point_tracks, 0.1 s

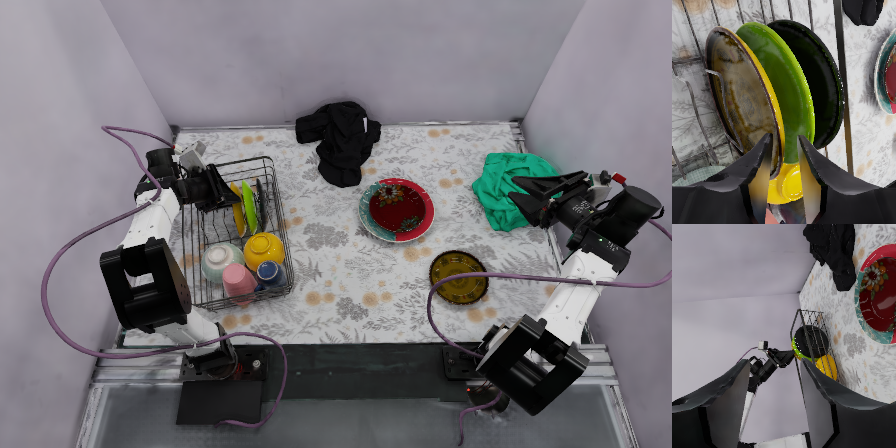R 369 -75 790, -45 -66 60, 16 61 78, 42. L -260 -64 987, 47 -19 86, 81 -30 -50, 21. Camera 960, -3 -51 -86
0: (566.4, 226.5, 0.717)
1: (522.0, 176.3, 0.766)
2: (515.6, 197.2, 0.814)
10: (196.1, 205.8, 0.883)
11: (238.5, 196.2, 0.977)
12: (227.6, 201.5, 0.997)

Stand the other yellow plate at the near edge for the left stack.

0: (566.4, 226.5, 0.717)
1: (522.0, 176.3, 0.765)
2: (515.6, 197.2, 0.814)
10: (196.1, 205.8, 0.883)
11: (238.0, 196.4, 0.978)
12: (228.1, 201.2, 0.996)
